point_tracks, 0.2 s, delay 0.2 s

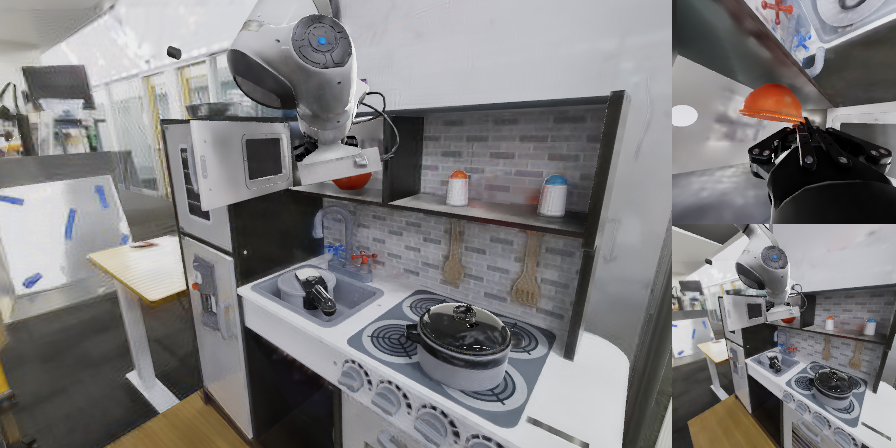R -21 -129 713, -2 24 97, -98 19 -6, 6. Camera 405, -2 -96 -27
0: (325.6, 136.8, 0.596)
1: (332.4, 163.4, 0.714)
2: (320.5, 165.6, 0.712)

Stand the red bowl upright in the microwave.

0: (330.3, 139.0, 0.601)
1: (335.2, 164.5, 0.718)
2: (326.2, 166.0, 0.717)
